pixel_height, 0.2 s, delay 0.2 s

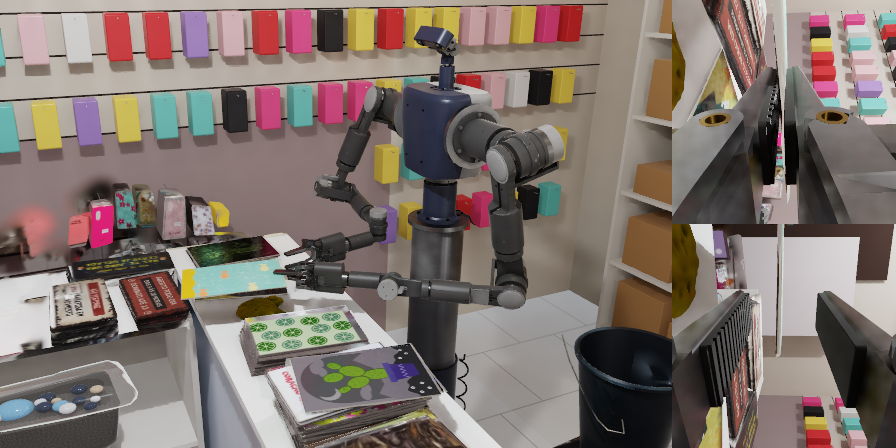R -142 790 1842, -84 3 -54, -2 -100 -1, 36. L -165 794 1750, -97 3 24, -3 -100 1, 3. Camera 922, 0 34 94, 100 0 0

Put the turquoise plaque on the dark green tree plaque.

R274263135500501501479 L279274128500500500497
